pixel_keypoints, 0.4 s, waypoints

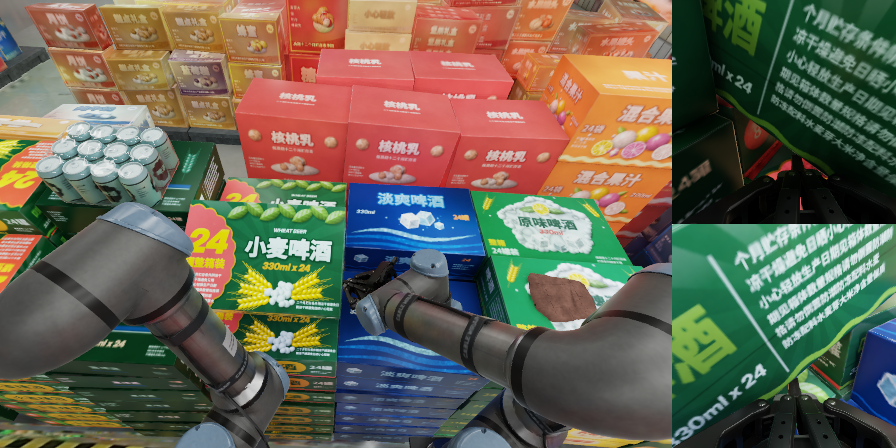R 16 163 941, -78 -14 61, 56 -60 57, 0. L -382 136 955, 83 -7 55, 45 67 -59, 0. Camera 1857, 2 -67 -74

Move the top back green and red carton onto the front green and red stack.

R540612493501598491505589492 L318592494366587491365576496
